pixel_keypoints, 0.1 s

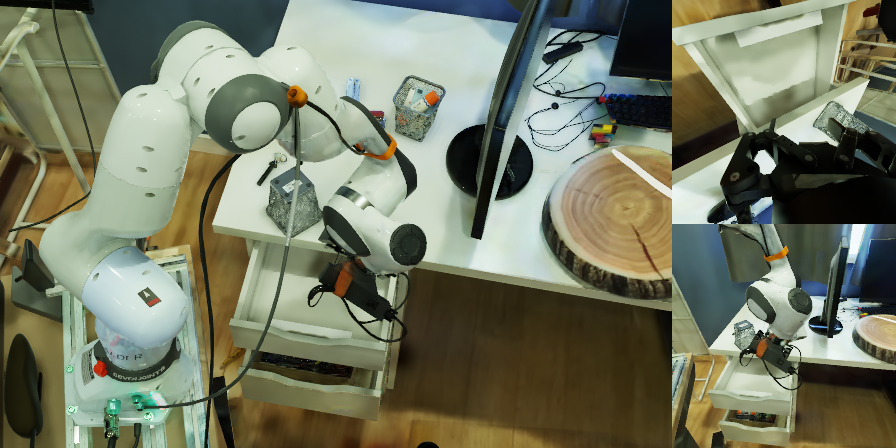R 20 63 1674, -28 8 96, -83 -53 -20, 88. Camera 1476, 0 -56 -83

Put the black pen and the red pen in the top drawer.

R544498505549533502503508505
